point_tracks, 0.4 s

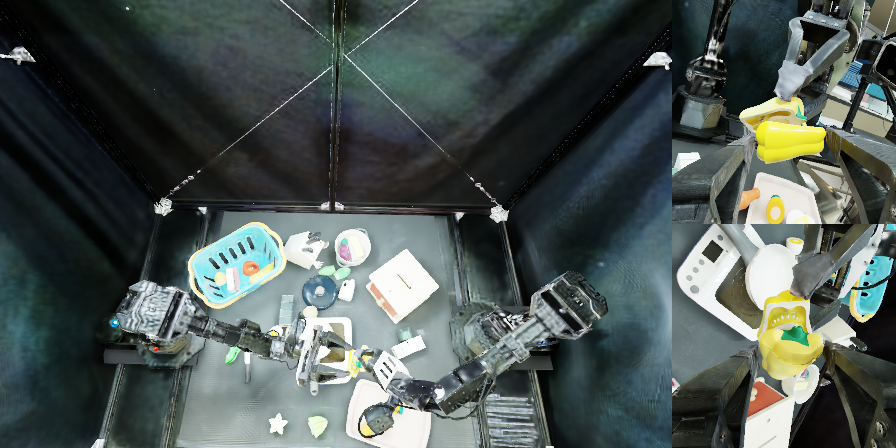R 68 323 853, -63 -2 78, -52 -74 -43, 49. L 30 329 866, 97 5 -25, -23 59 -77, 56. Camera 1137, 3 -43 -90
0: (403.8, 378.3, 0.760)
1: (371.5, 368.7, 0.868)
2: (357.4, 351.9, 0.838)
10: (301.3, 353.8, 0.896)
11: (345.1, 375.5, 0.837)
12: (351.6, 347.2, 0.896)

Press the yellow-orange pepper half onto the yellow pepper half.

0: (403.3, 378.0, 0.760)
1: (370.5, 367.8, 0.867)
2: (357.8, 352.8, 0.840)
10: (305.0, 353.5, 0.888)
11: (349.8, 374.0, 0.832)
12: (355.5, 348.1, 0.885)
